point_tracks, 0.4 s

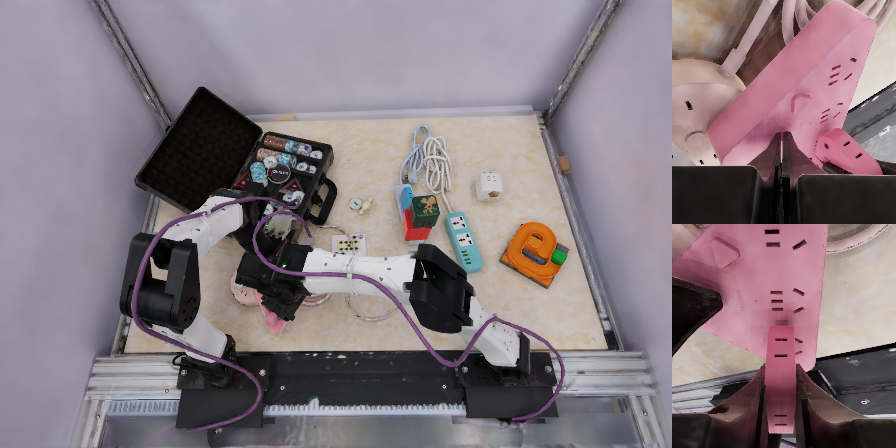R -129 190 933, -13 30 94, 83 55 -7, 16. L -151 137 978, 35 61 71, 81 19 -56, 0. Camera 982, -4 -49 -87
0: (277.7, 303.1, 0.819)
1: (271.3, 305.3, 0.934)
2: (284.7, 314.6, 0.931)
10: (245.3, 253.9, 0.893)
11: (274.3, 284.1, 0.973)
12: (268.1, 281.8, 0.984)

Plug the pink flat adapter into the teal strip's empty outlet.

0: (283.1, 292.6, 0.800)
1: (277.5, 297.9, 0.913)
2: (285.1, 303.1, 0.913)
10: (246.4, 254.7, 0.915)
11: (271.6, 282.9, 1.001)
12: (265.5, 280.0, 1.011)
